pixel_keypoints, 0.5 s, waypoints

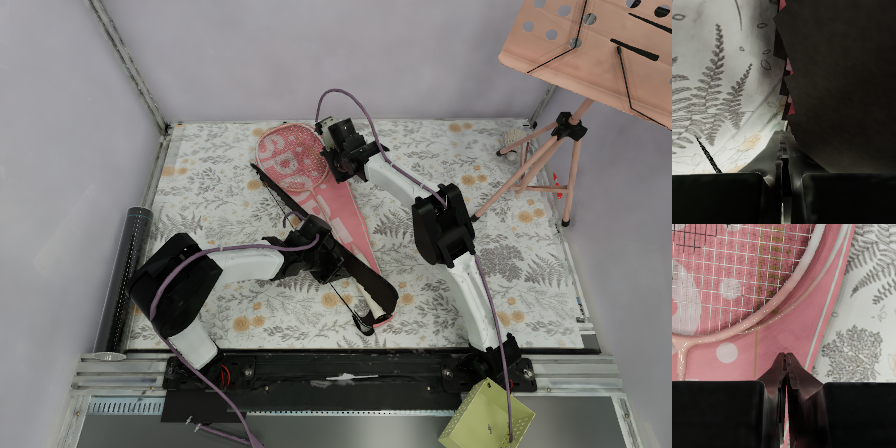R 3 -142 1135, -33 -13 94, 83 -50 23, 0. L 23 116 1011, 51 12 85, 65 -71 -28, 0. Camera 955, -3 -51 -86

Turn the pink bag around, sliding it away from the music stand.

R537415486511426481517423485 L483568501513565500506576502
